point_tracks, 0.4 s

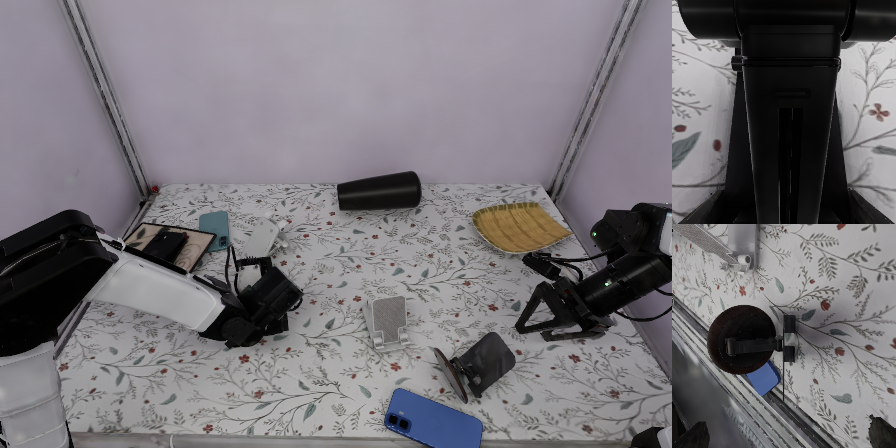R 320 168 631, -63 62 47, 74 30 61, 94. L -156 177 802, -10 9 99, 99 -10 11, 71. Camera 668, -1 -76 -65
0: (610.5, 289.0, 0.575)
1: (521.8, 324.9, 0.596)
2: (552.8, 334.7, 0.665)
10: (251.9, 321.2, 0.683)
11: (281.2, 309.2, 0.807)
12: (235.6, 314.9, 0.797)

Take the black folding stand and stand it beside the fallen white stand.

0: (608.9, 289.9, 0.575)
1: (520.2, 325.7, 0.596)
2: (551.5, 335.8, 0.665)
10: (252.0, 321.2, 0.683)
11: (272.6, 310.3, 0.805)
12: (244.5, 313.8, 0.799)
